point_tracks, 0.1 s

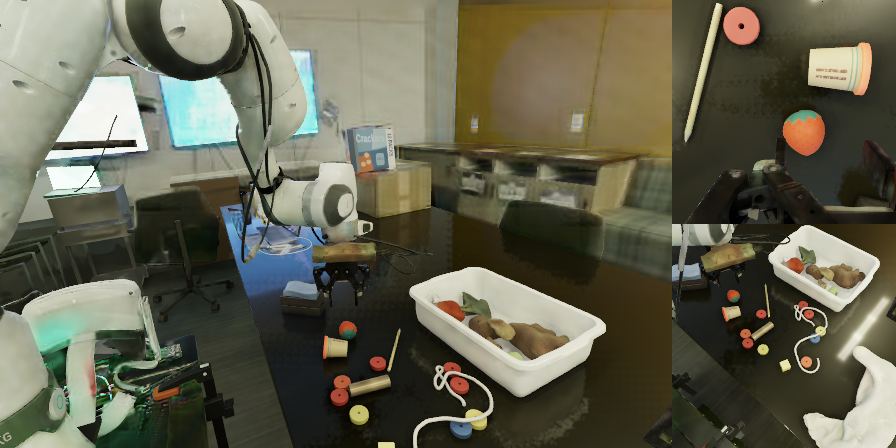R 19 197 830, 6 96 26, -100 5 4, 60. Camera 555, -7 -95 -30
0: (341.0, 257.5, 0.799)
1: (359.5, 301.6, 0.829)
2: (327.8, 302.9, 0.832)

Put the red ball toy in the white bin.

0: (342.2, 258.6, 0.815)
1: (360.5, 300.6, 0.851)
2: (329.7, 302.3, 0.853)
